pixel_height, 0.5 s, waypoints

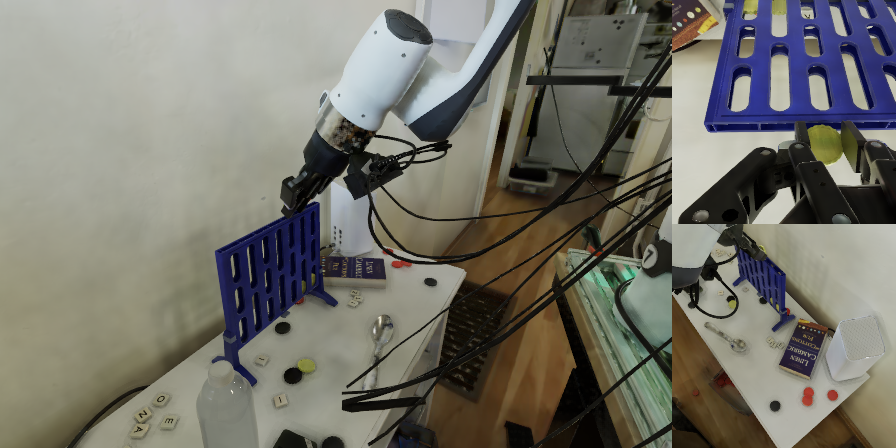R -74 237 588, -47 82 31, -54 0 -84, 31. Camera 503, 1 42 91, 100 -1 0

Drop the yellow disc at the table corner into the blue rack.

R293210263499499499469
